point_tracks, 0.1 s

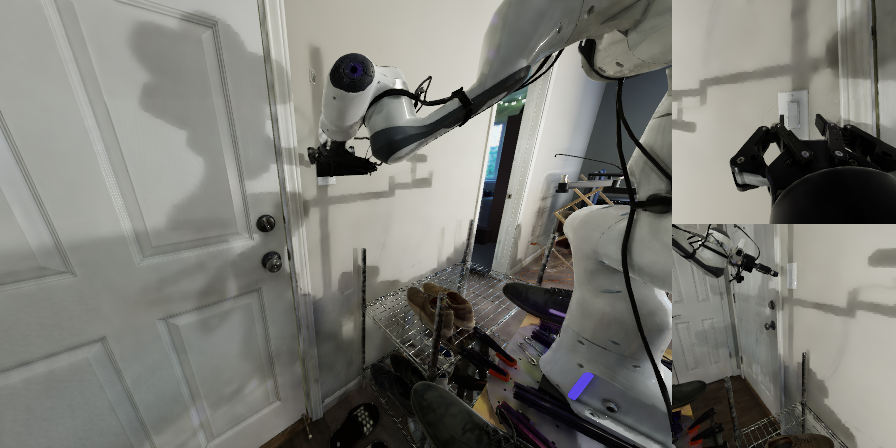R -27 -201 635, -16 11 98, -98 9 -17, 57. Camera 525, -4 -96 -27
0: (333.0, 146.1, 0.517)
1: (339.1, 164.2, 0.642)
2: (316.7, 165.1, 0.629)

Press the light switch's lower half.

0: (334.5, 153.5, 0.543)
1: (334.4, 169.9, 0.664)
2: (324.3, 170.4, 0.658)
